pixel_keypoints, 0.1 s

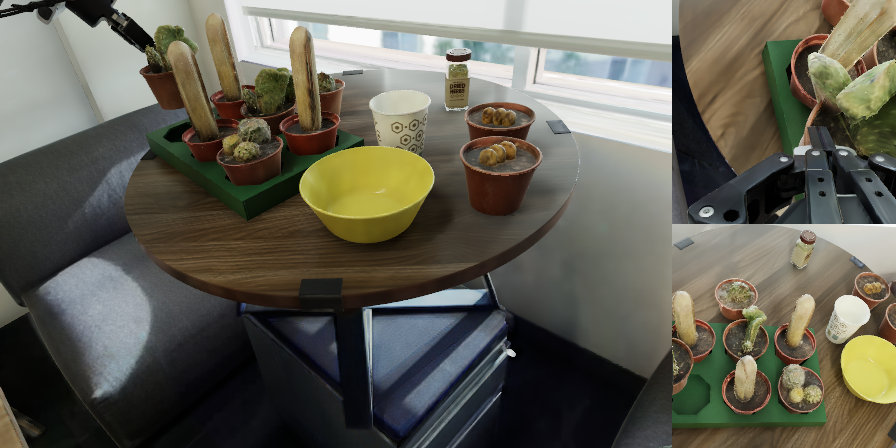R -325 -310 863, 69 53 49, 41 27 -87, 3. Camera 379, -11 -80 -59

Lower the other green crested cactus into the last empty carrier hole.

R268191483328263485329263491
